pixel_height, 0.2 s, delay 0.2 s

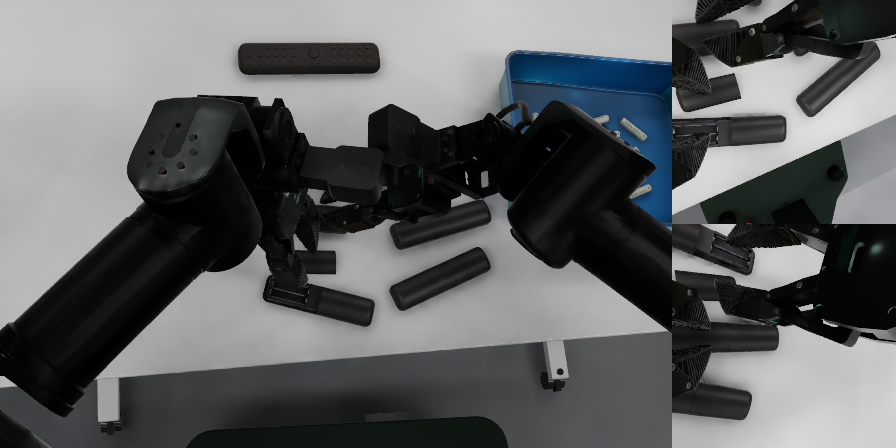R 111 825 303, -62 78 2, 3 0 100, 15. L 82 822 230, 35 91 -24, -25 -16 -95, 37. Camera 872, 14 94 32, 99 -14 0

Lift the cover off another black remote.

R328208048500500501499 L303262049500499500507
